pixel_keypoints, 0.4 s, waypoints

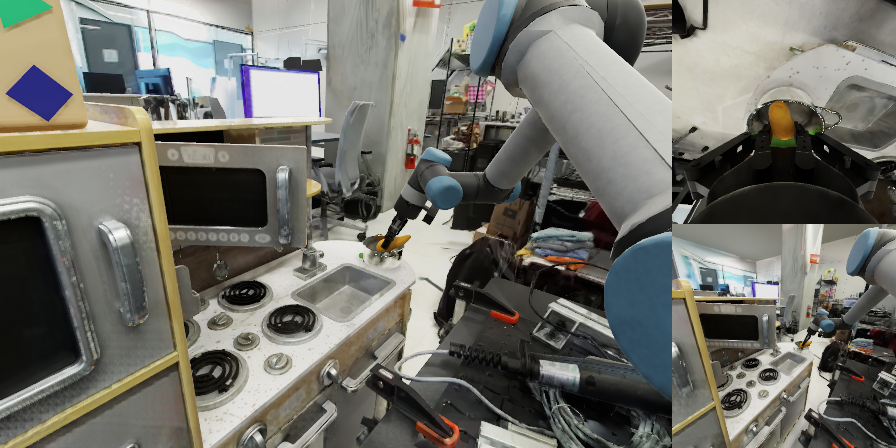R 159 53 1021, -37 79 48, -42 32 -85, 32. Camera 473, 3 -94 -35

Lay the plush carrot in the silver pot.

R567482506549527493547530519
